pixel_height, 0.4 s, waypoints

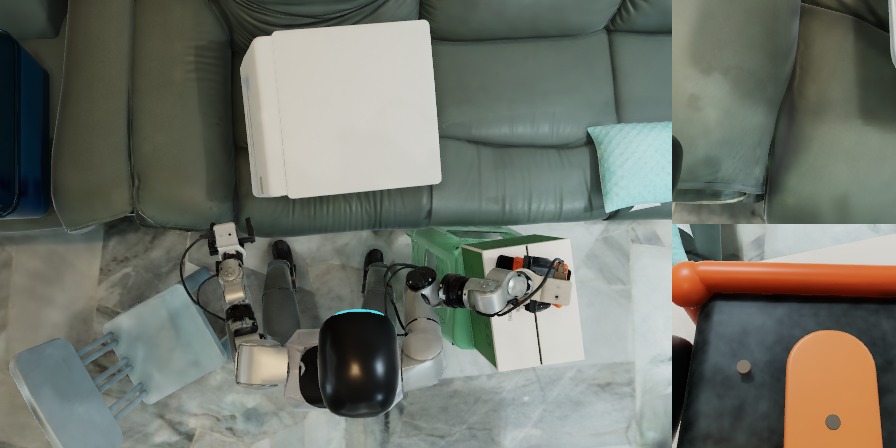R 454 1074 -172, 78 62 -10, -12 -1 -99, 78. L -258 1270 -52, -16 68 71, 99 7 15, 78. Camera 1900, 0 100 -4, 100 0 0

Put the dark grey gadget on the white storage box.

R549284826500500500456
